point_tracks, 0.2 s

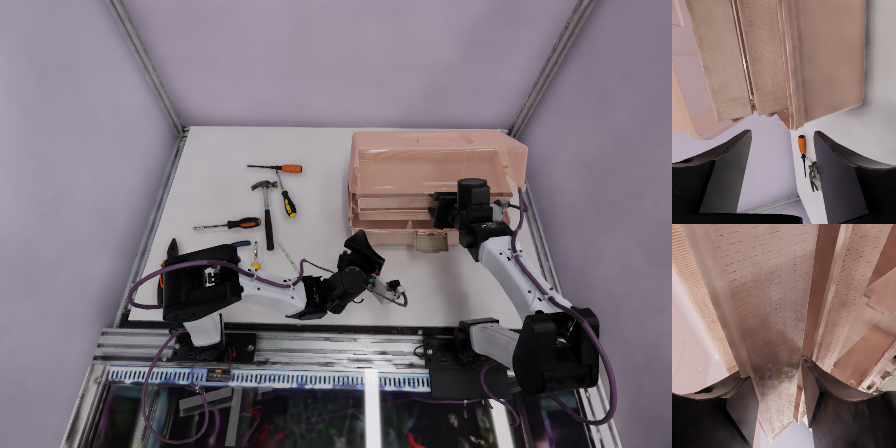R 251 -56 939, 2 -34 94, 2 94 34, 35. L 62 48 915, 53 -54 65, -12 72 69, 59. Camera 944, -1 -52 -85
0: (447.1, 217.2, 0.826)
1: (435.2, 191.7, 0.930)
2: (433.7, 212.3, 0.948)
10: (335.1, 274.1, 0.836)
11: (358.3, 254.0, 0.942)
12: (363.4, 232.4, 0.887)

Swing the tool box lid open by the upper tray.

0: (447.5, 214.3, 0.820)
1: (435.4, 194.0, 0.928)
2: (434.7, 201.6, 0.935)
10: (334.6, 279.2, 0.846)
11: (354.4, 259.4, 0.957)
12: (360.6, 237.8, 0.904)
